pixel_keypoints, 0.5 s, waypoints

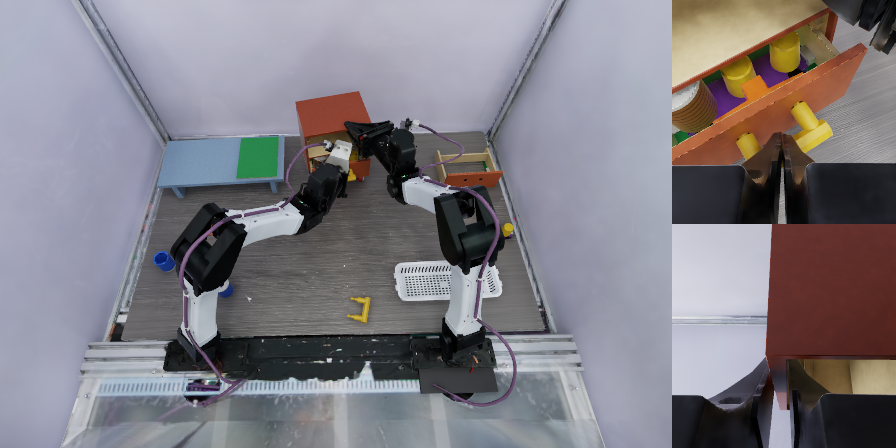R 39 -262 950, -48 -76 45, 1 51 86, 8. L 16 -139 988, 32 -64 70, 94 30 -16, 3. Camera 929, -1 -51 -86

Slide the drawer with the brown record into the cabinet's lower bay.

R538399501515351506515360498 L493462507509424506505422505
